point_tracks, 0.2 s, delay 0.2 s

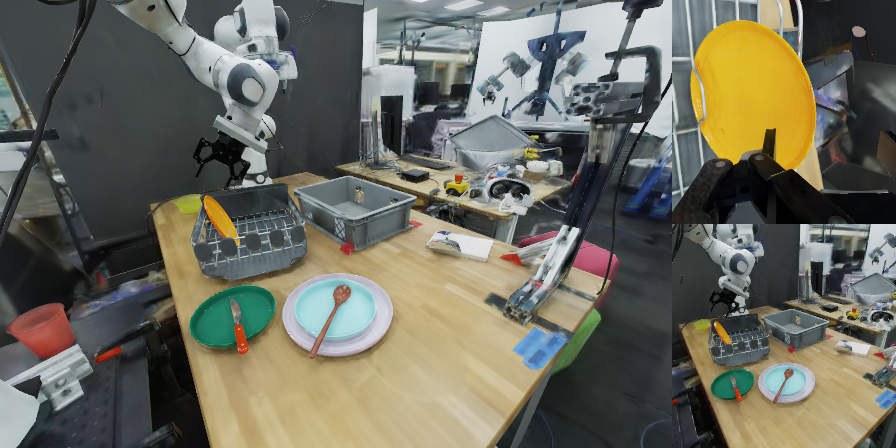R -354 -120 765, -51 85 16, -79 -38 -49, 74. Camera 447, -5 -90 -43
0: (230.6, 144.4, 0.747)
1: (228.2, 189.3, 0.788)
2: (194.7, 174.2, 0.742)

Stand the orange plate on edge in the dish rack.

0: (227.8, 125.8, 0.704)
1: (227.5, 175.3, 0.749)
2: (187.1, 156.0, 0.697)
